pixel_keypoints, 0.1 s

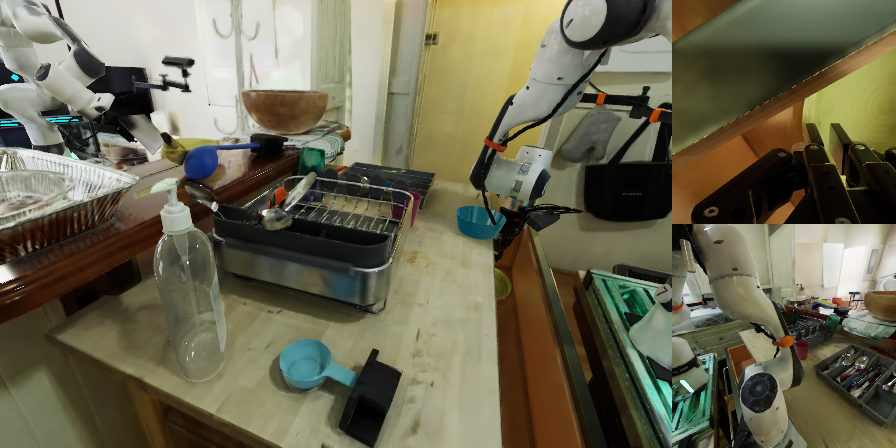R 509 102 1026, -9 89 44, -78 21 -59, 14. Camera 387, 3 -89 -45

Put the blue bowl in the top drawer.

R672498497663546503657552497
